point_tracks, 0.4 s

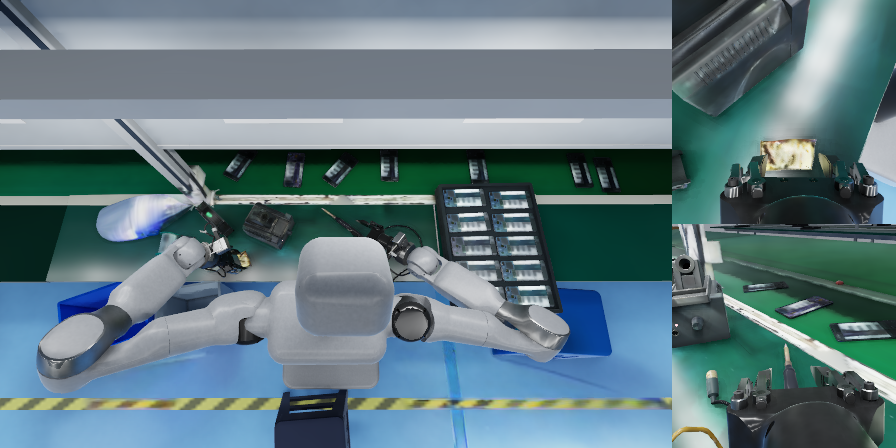R 65 6 1174, -72 -39 58, 61 -75 26, 45. L -349 139 1186, 27 18 95, 43 86 -29, 57. Camera 1188, 0 -32 -95
0: (379.4, 239.2, 1.105)
1: (348.3, 232.3, 1.166)
2: (358.7, 219.2, 1.183)
10: (223.2, 258.6, 1.072)
11: (246.2, 270.4, 1.175)
12: (239.1, 252.0, 1.197)

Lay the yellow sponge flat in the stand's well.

0: (379.5, 239.1, 1.105)
1: (348.4, 232.2, 1.166)
2: (358.8, 219.2, 1.183)
10: (223.0, 256.7, 1.073)
11: (246.9, 270.8, 1.173)
12: (238.2, 248.0, 1.200)
